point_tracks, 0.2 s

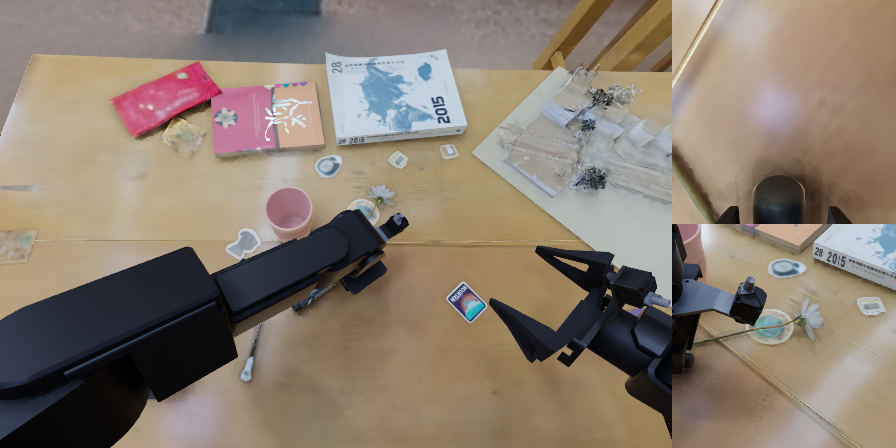R 237 70 430, -63 -48 61, 74 -62 27, 98. L 21 79 605, -3 35 94, 58 77 -26, 31. Camera 617, 3 -35 -94
0: (632.7, 345.5, 0.357)
1: (494.4, 311.3, 0.414)
2: (549.2, 249.4, 0.446)
10: (353.0, 250.2, 0.492)
11: (356.3, 280.2, 0.598)
12: (339.5, 257.2, 0.611)

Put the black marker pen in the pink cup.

0: (632.4, 345.7, 0.357)
1: (493.6, 312.0, 0.414)
2: (549.4, 249.0, 0.446)
10: (351.5, 251.8, 0.501)
11: (349.8, 274.2, 0.610)
12: (343.2, 265.3, 0.616)
